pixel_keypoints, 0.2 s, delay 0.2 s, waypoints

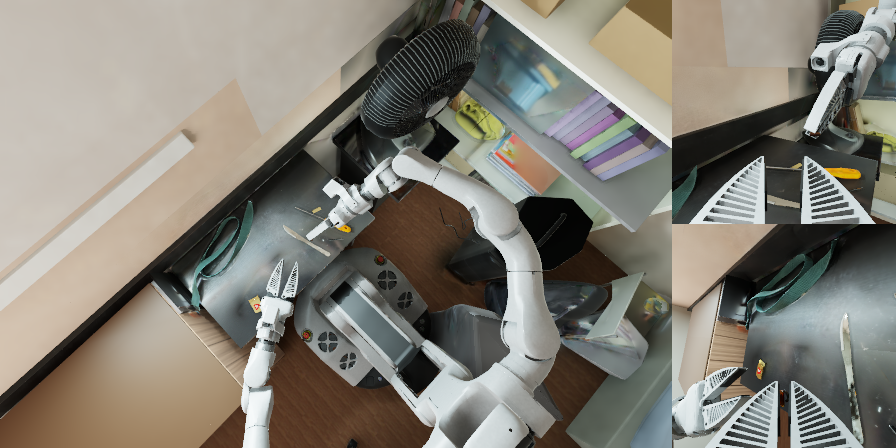R -80 36 1167, -69 53 49, 34 -36 87, 10. L -153 133 1151, 22 -91 36, 97 23 -2, 36. Camera 1300, 0 -21 -98

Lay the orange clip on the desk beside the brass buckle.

R501487500475518504477515496 L445606505464556502446549502
